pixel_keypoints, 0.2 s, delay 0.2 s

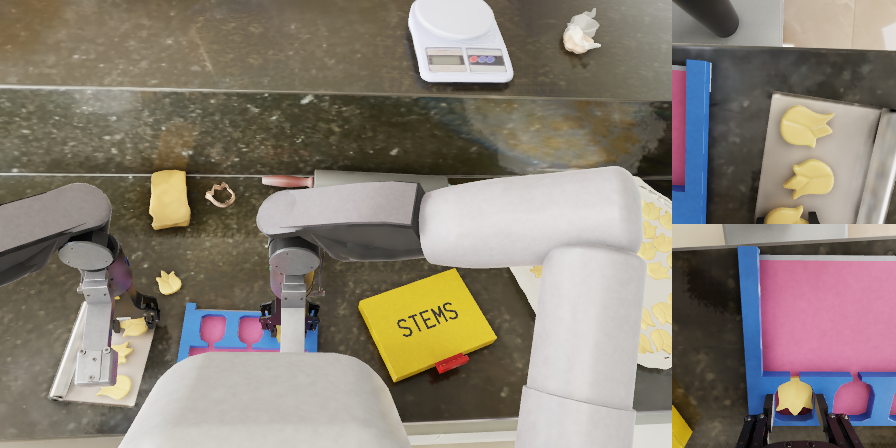R -74 166 866, -10 57 82, -100 -5 -8, 39. L -320 157 868, -9 56 82, -99 5 -14, 43. Camera 846, 9 -56 -82

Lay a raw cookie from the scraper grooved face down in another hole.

R463575478471647472428635468 L274581464280637473318632468
